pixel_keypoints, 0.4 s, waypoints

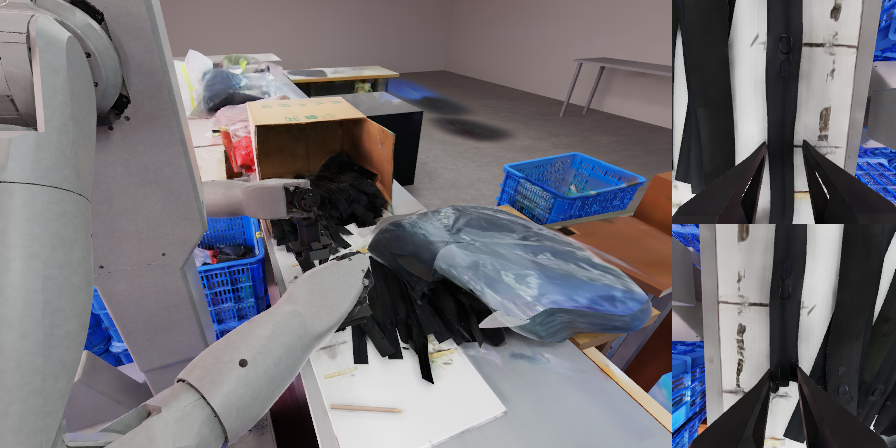R 5 228 772, -12 65 75, 93 -19 32, 30. L -61 135 927, 7 95 29, -94 16 -29, 43. Camera 628, 0 -84 -54

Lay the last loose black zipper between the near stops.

R510612500498652506506649494 L474512501475575508482573495
